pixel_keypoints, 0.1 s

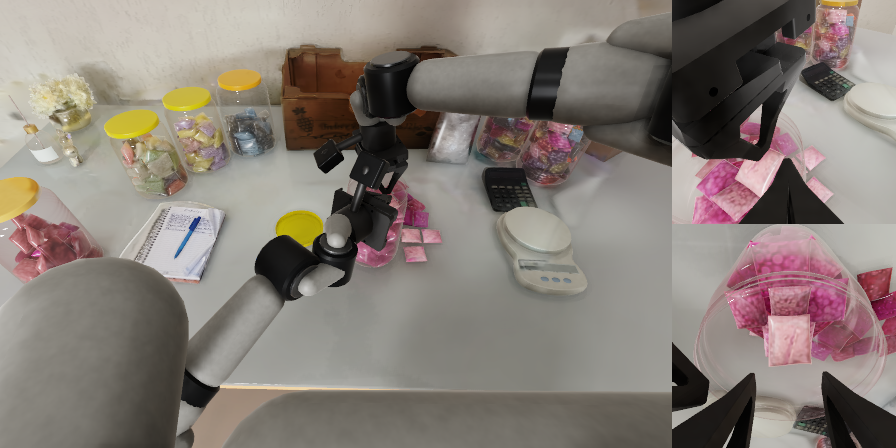R 86 -78 615, 17 65 74, -25 -70 67, 42. L 89 -40 574, 61 -39 69, 77 46 -43, 0. Base. Camera 586, 0 -69 -72

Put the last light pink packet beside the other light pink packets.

R541360511552457511541429505 L509514509555478510545471510 B500500500
